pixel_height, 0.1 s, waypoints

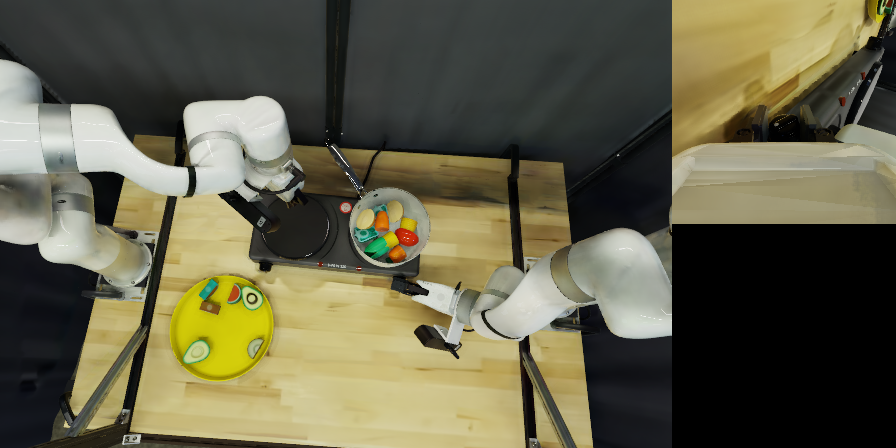R 168 1041 179, -73 58 36, -60 -80 6, 31. L -107 843 344, 0 100 0, 76 0 -66, 56. Camera 1084, 1 95 31, 100 -1 0

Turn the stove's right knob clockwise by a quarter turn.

R400286044500500498515 L282192241500500500501
